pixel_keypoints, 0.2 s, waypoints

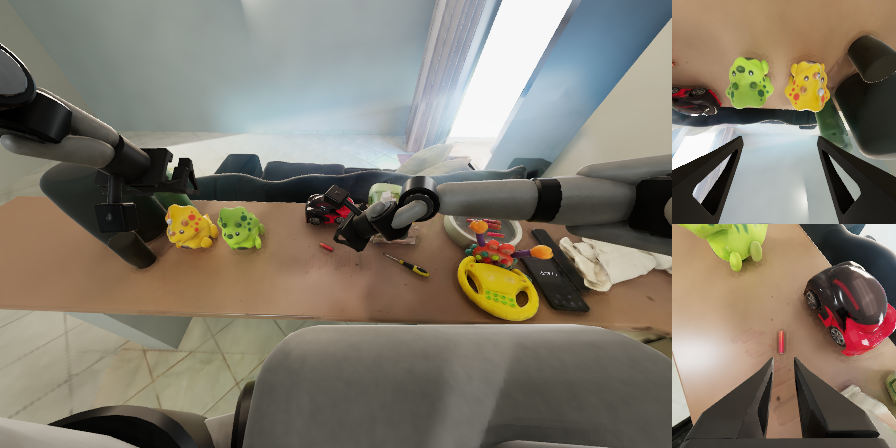R 10 30 544, -55 29 79, 50 -63 59, 24. L -328 -68 426, -2 28 96, -100 2 -3, 90. Base. Camera 491, 0 -69 -73

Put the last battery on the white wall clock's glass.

R532499508495529502505509510 L279397500308450500367449500 B500500500
